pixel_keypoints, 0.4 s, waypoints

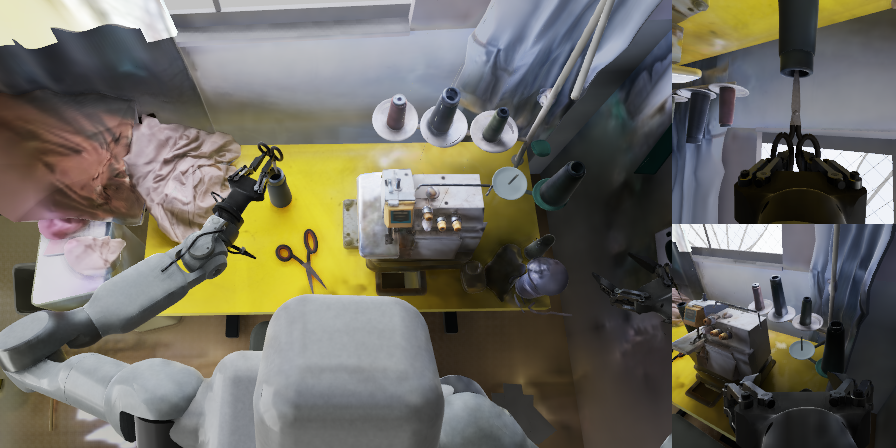R 553 82 1021, -38 -50 78, 89 -43 16, 89. L -159 -161 1205, 44 -78 44, -89 -41 17, 18. Camera 1363, 0 -32 -95

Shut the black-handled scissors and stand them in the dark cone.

L410466533431408532438413534
